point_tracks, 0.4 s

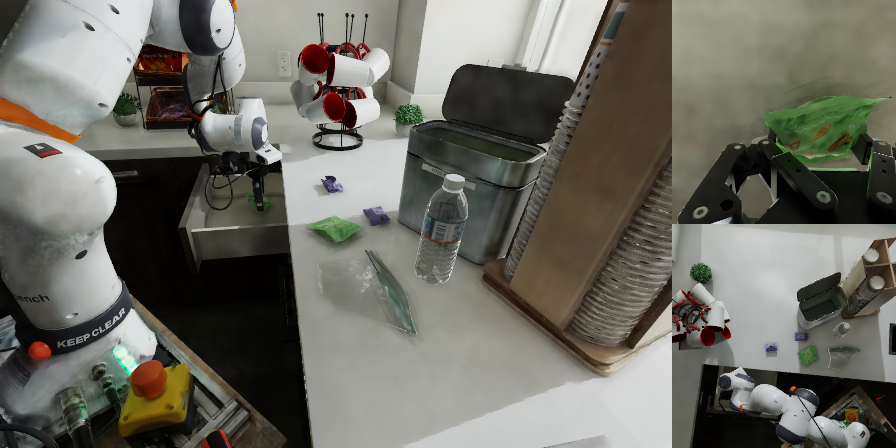R -255 -67 1113, -3 84 54, -17 -54 82, 71. Camera 411, 2 -84 -54
0: (257.1, 171.4, 1.048)
1: (260.5, 211.0, 1.075)
2: (261.0, 197.9, 1.150)

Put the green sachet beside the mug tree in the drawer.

0: (256.6, 170.2, 1.043)
1: (259.9, 211.4, 1.063)
2: (260.5, 195.7, 1.153)
